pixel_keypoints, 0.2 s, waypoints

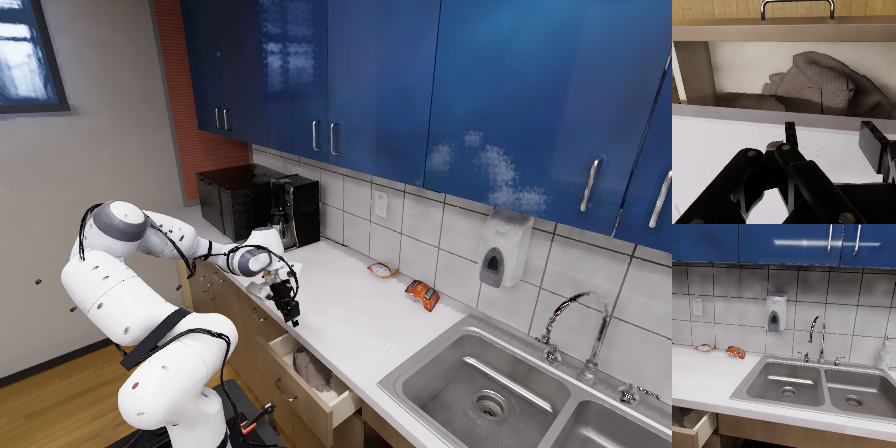R -154 337 1216, 23 94 26, -62 -7 78, 50. Camera 1048, 0 -93 -38

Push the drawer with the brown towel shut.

R445601495459654489448644496
